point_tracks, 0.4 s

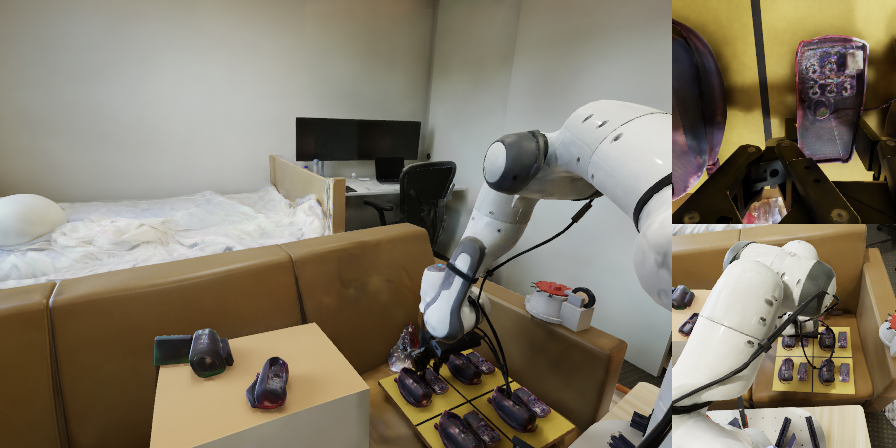R 273 442 960, 0 95 30, -93 11 -35, 43. Camera 776, 0 -96 -28
0: (432.6, 339.7, 0.924)
1: (437.6, 371.5, 0.971)
2: (419.9, 377.2, 0.949)

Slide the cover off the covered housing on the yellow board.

0: (433.0, 339.6, 0.924)
1: (439.6, 370.9, 0.974)
2: (417.8, 377.8, 0.946)
